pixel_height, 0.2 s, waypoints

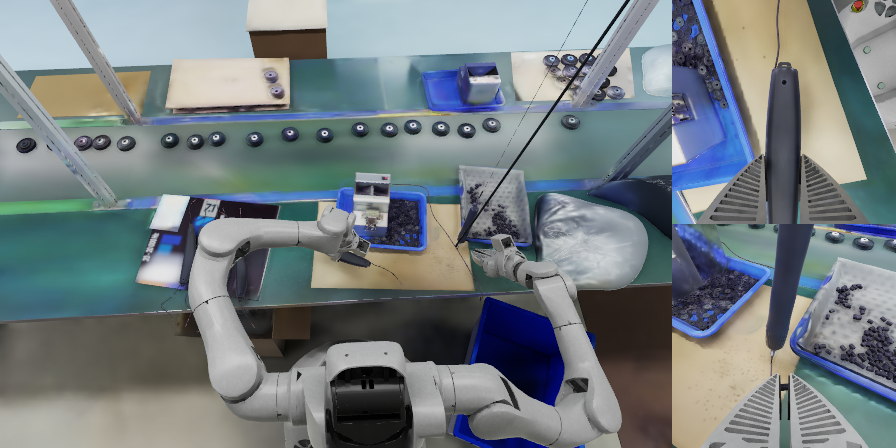R 449 1275 594, -23 77 59, 93 0 36, 9. L -16 1265 593, -1 98 19, -39 17 -91, 40. Camera 1341, -2 87 49, 100 2 0

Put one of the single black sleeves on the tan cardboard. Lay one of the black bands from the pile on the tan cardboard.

R470254062500500501492 L347255072500493498493
